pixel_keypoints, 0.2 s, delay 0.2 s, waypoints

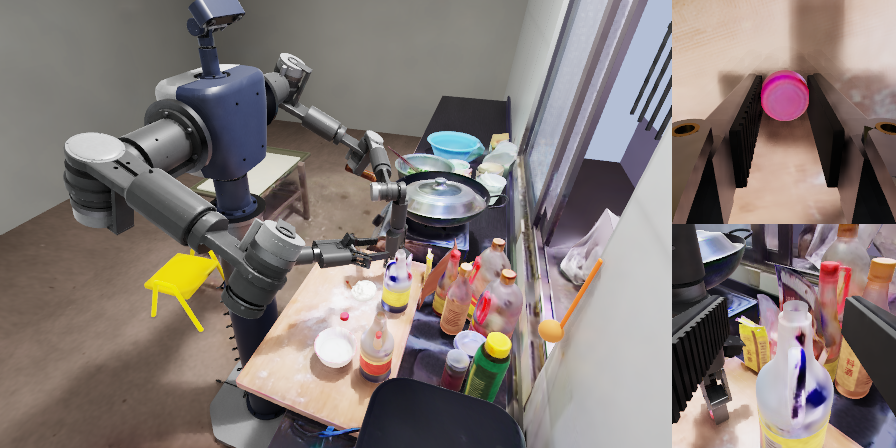R 127 69 1048, 92 -6 39, 36 53 -77, 61. L 197 175 1294, 0 82 57, -59 46 -66, 25. Camera 920, 0 -83 -56

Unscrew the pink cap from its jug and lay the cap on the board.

R506541500537522503552550497 L558534501553576508557572495
